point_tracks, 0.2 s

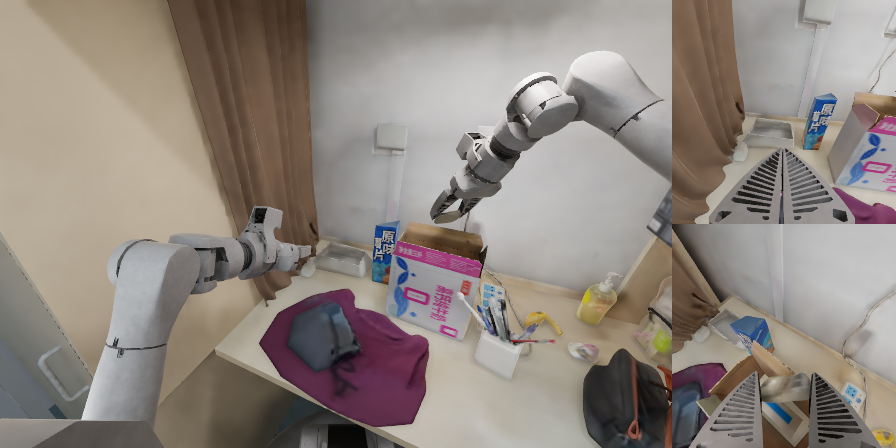R 299 -28 729, -10 50 86, 99 -7 15, 67. L -75 67 709, 41 4 91, 91 7 -41, 0. Base. Camera 647, 0 -89 -46
0: (470.4, 185.9, 0.626)
1: (431.9, 214.6, 0.723)
2: (461.9, 212.5, 0.736)
10: (279.8, 252.0, 0.600)
11: (310.6, 249.9, 0.705)
12: (304.0, 249.0, 0.714)
base: (0.000, 0.000, 0.000)

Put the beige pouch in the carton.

0: (471.6, 185.2, 0.619)
1: (436.3, 216.3, 0.715)
2: (463.0, 214.7, 0.724)
10: (279.8, 252.0, 0.600)
11: (310.6, 249.9, 0.705)
12: (304.0, 249.0, 0.713)
